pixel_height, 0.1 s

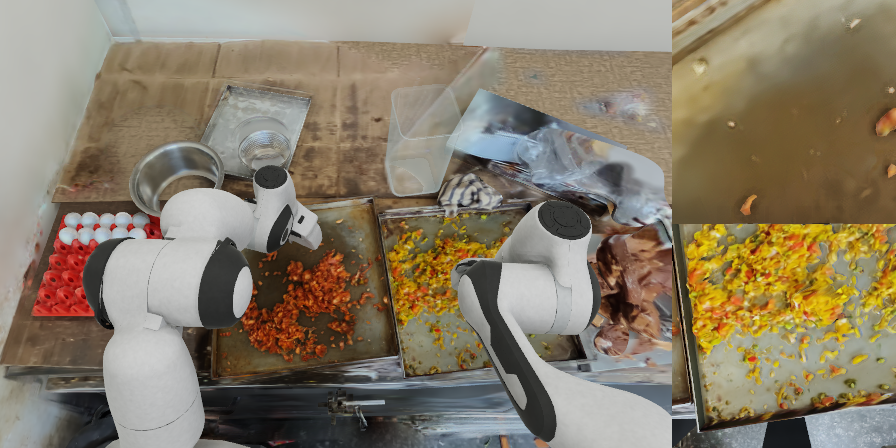R 299 844 316, -1 100 1, 100 1 -4, 78. L -140 1100 563, 1 100 2, 89 0 -45, 10. Camera 1164, -1 88 48, 100 1 0

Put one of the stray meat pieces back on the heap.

R500291319500500500501 L285238075498498501495
